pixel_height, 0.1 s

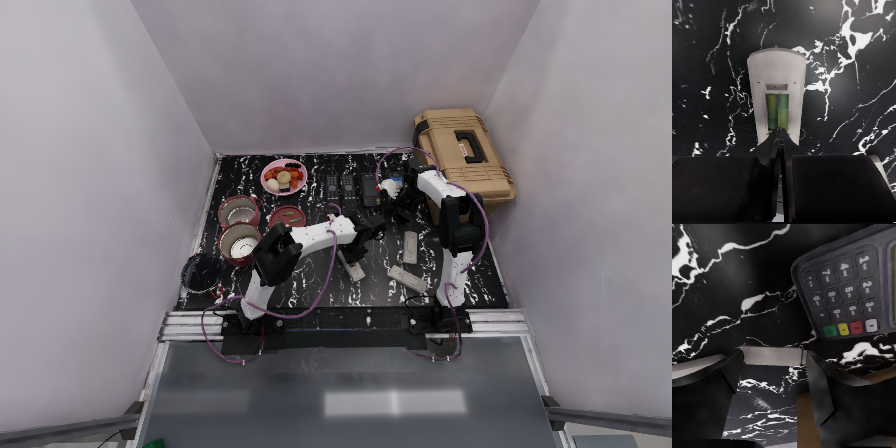R 268 918 577, -18 98 9, 45 0 89, 61. L 53 906 383, -11 97 20, 89 1 45, 0. Camera 952, 0 86 50, 100 0 0

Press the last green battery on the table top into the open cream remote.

R406215034500500500494 L352261038500501500500
